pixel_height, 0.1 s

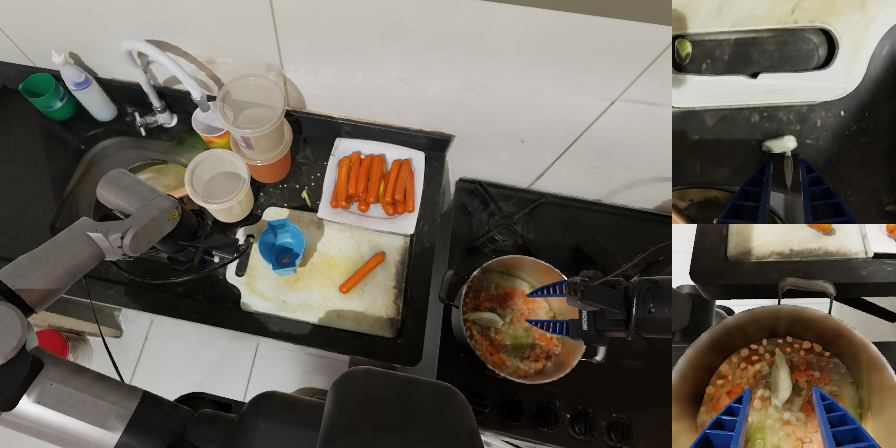R 365 756 129, -63 76 12, 19 0 98, 43. L -288 870 267, 9 100 -2, -18 0 -98, 19. Camera 1026, 0 93 36, 100 0 0

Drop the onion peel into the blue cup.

R535309269500500500501 L207256148499500501498
